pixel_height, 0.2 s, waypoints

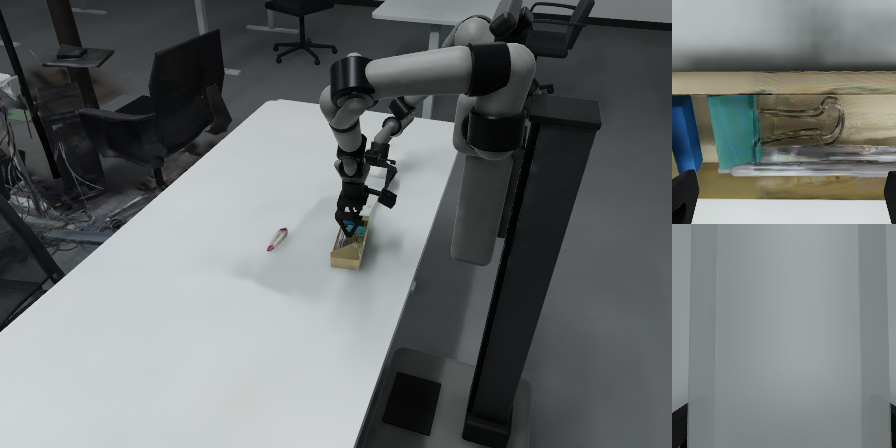R 109 850 1381, -17 87 -47, -94 0 33, 75. L 38 806 1128, -2 100 0, -20 0 -98, 89. Camera 870, 0 58 81, 100 0 0

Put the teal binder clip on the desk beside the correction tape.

R373187020500500500493 L353223062501501499501
